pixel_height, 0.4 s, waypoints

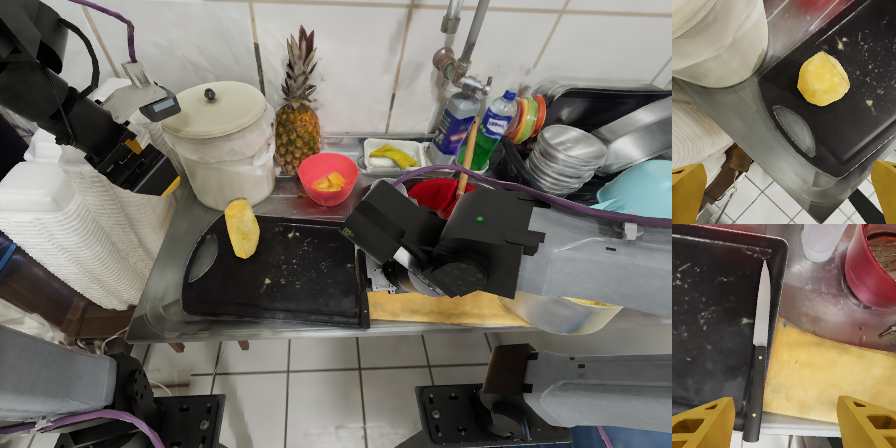R 101 410 272, -4 83 56, 99 -2 11, 54. L -258 302 366, 31 89 34, 74 0 -67, 93. Camera 532, 3 75 66, 100 -4 0

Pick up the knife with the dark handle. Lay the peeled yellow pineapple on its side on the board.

R370278097510509503494 L183177204502540495500
